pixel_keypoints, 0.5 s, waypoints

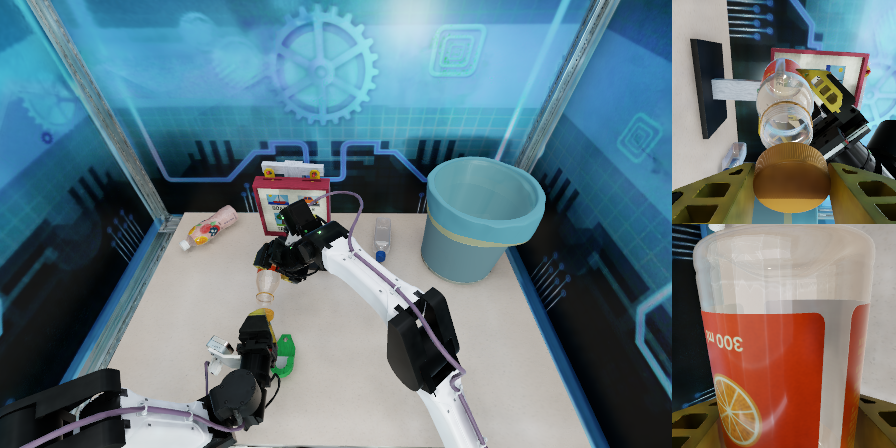R -159 112 779, -66 38 65, 74 48 48, 53. L -155 202 687, -1 -71 70, -8 -70 -71, 38. Camera 807, -1 -69 -72

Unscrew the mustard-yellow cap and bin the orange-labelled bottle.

R486537458450548488461556465 L417734487425641508427648468
